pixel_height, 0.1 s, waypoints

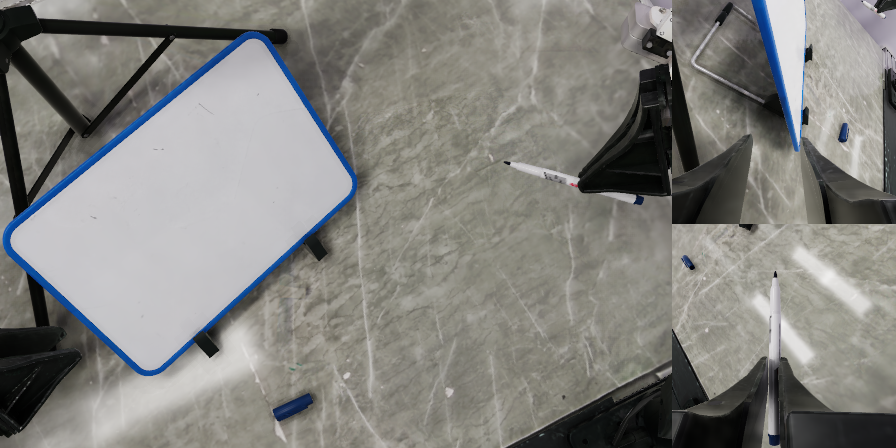R 243 636 233, -88 47 1, 26 48 84, 9. L -263 663 74, 69 15 70, 64 -58 -51, 41. Camera 755, 0 96 28, 100 0 0

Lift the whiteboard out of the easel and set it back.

R590173119500500500491 L052343097503501503501
